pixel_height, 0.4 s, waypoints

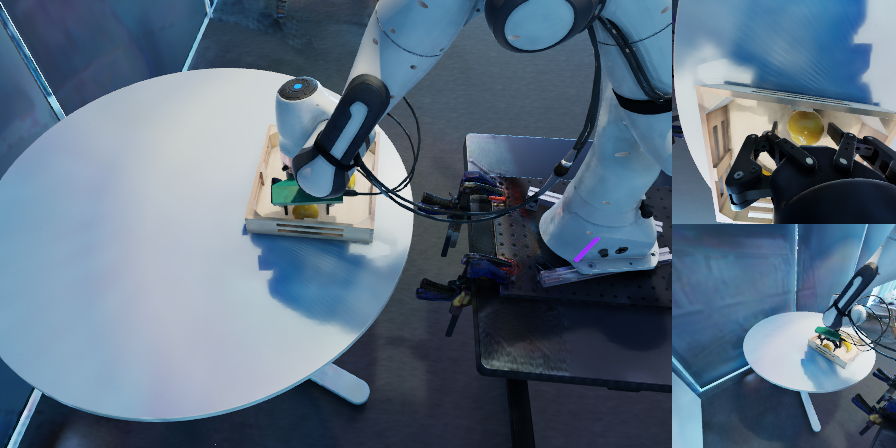R -65 876 682, 0 100 0, -100 0 -2, 83. Camera 906, 0 80 60, 100 0 0

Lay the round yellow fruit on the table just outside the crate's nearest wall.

R306214024499500501501
